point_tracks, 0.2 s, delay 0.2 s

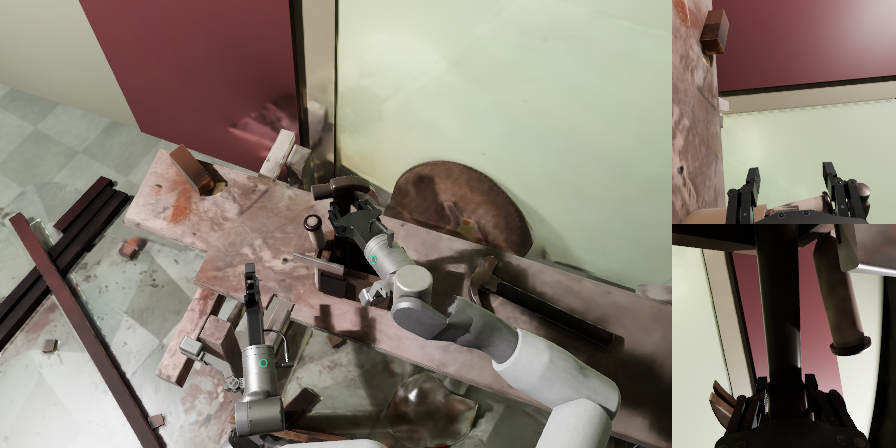R 16 -35 1064, -41 -56 73, -91 28 -30, 36. L -158 99 1082, -13 -88 45, 2 -46 -89, 61. Camera 1171, 1 -47 -88
0: (374.3, 242.9, 0.977)
1: (358.3, 201.2, 1.072)
2: (330.9, 209.2, 1.055)
10: (256.5, 338.8, 1.028)
11: (249.4, 268.2, 1.046)
12: (254.4, 284.5, 1.118)

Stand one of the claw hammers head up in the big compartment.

0: (374.2, 245.1, 0.981)
1: (349.7, 206.2, 1.072)
2: (339.9, 209.1, 1.066)
10: (256.3, 338.8, 1.028)
11: (249.3, 268.2, 1.046)
12: (254.3, 284.5, 1.119)
